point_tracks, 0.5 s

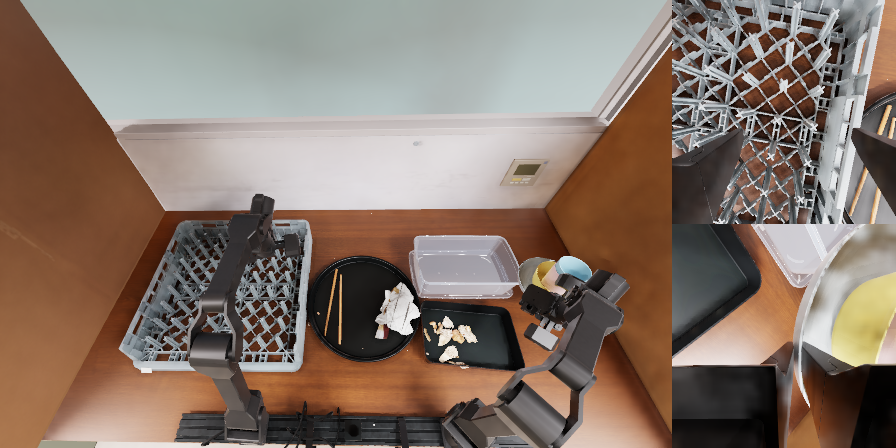R 552 228 751, 26 22 94, 55 -83 5, 3. L -196 97 850, -3 37 93, 99 -15 9, 85. Camera 899, -3 -64 -77
0: (567.5, 313.2, 0.638)
1: (542.3, 313.7, 0.750)
2: (546.8, 306.3, 0.751)
10: (262.3, 244.1, 0.738)
11: (288.2, 253.6, 0.855)
12: (252.9, 259.0, 0.845)

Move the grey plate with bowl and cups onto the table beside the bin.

0: (594.3, 341.0, 0.608)
1: (566.8, 336.4, 0.719)
2: (571.5, 330.0, 0.719)
10: (262.3, 244.1, 0.738)
11: (288.3, 253.5, 0.855)
12: (252.9, 259.0, 0.845)
